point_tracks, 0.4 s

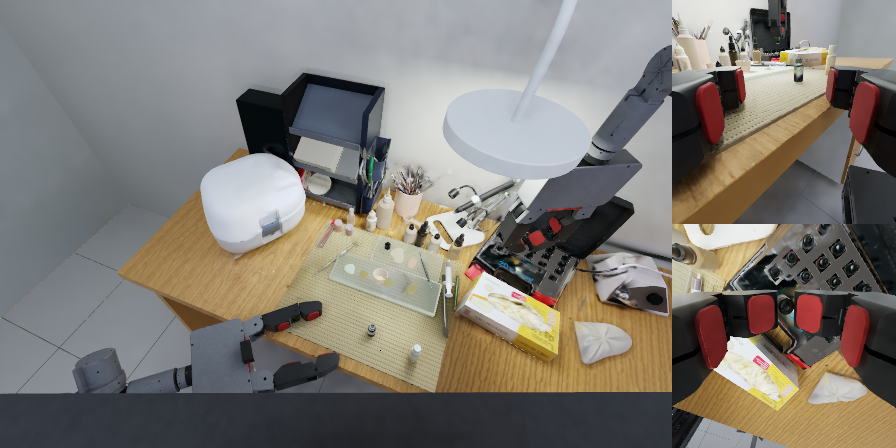R 464 59 806, -1 62 78, 99 -7 8, 2. L -28 255 741, 95 -22 23, 31 76 -57, 106. Base. Head 0 50. Camera 759, 0 -65 -76
0: (545.4, 216.8, 0.712)
1: (516.1, 247.7, 0.805)
2: (524.6, 247.0, 0.806)
10: (272.5, 349.7, 0.714)
11: (332.2, 361.3, 0.705)
12: (316.6, 309.1, 0.777)
base: (0.000, 0.000, 0.000)
head: (0.000, 0.868)

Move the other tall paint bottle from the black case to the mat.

0: (546.8, 214.9, 0.708)
1: (517.7, 246.2, 0.801)
2: (525.3, 245.5, 0.802)
head: (0.000, 0.865)
